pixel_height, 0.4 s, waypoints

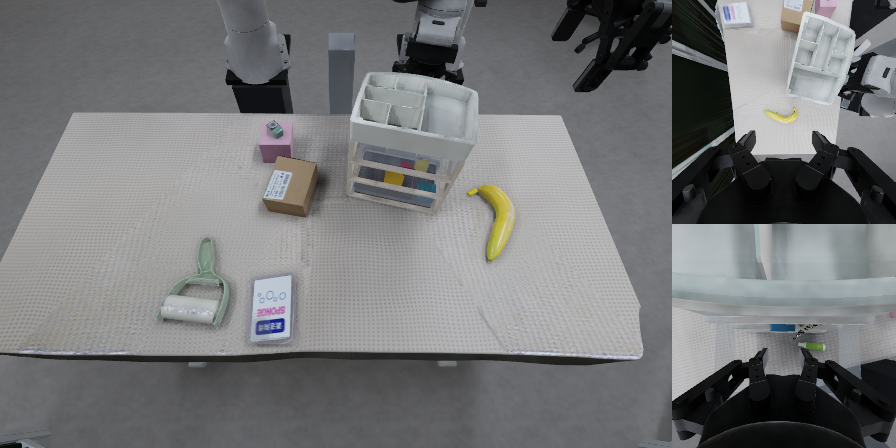R 182 555 584, -7 96 -28, -97 0 24, 49. L 284 264 357, 0 100 0, 2 0 100, 85. Camera 659, 0 89 45, 100 0 0

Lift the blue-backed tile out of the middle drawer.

R414119101486500503513 L572059395
